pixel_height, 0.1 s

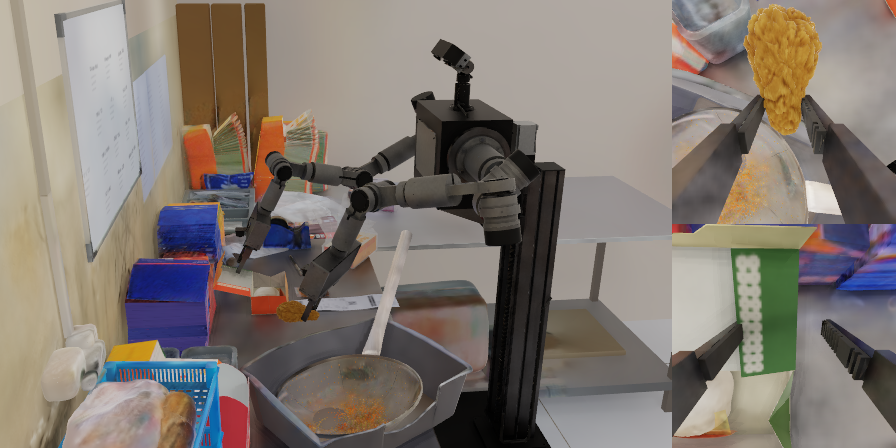R -280 800 1852, -44 90 -1, -9 -3 100, 63. L -58 701 1357, -36 91 22, 44 -4 90, 30. Camera 885, 0 34 94, 100 0 0

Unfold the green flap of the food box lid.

R241260095503501500501 L306306179499499498470
